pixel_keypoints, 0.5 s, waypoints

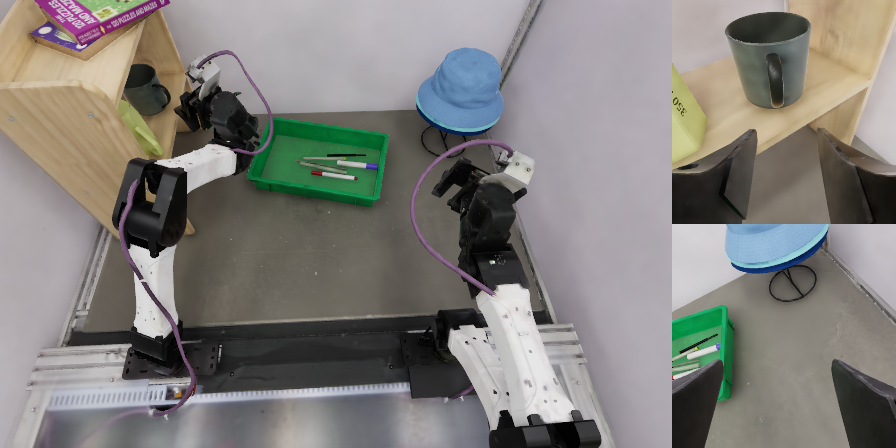R 274 -88 752, 26 -73 64, 90 41 10, 86. L -356 -286 852, -85 -49 18, 51 -73 45, 47. Camera 861, 1 -51 -86

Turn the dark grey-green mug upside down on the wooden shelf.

R628500500608421500651453500 L372338520340297515320325509
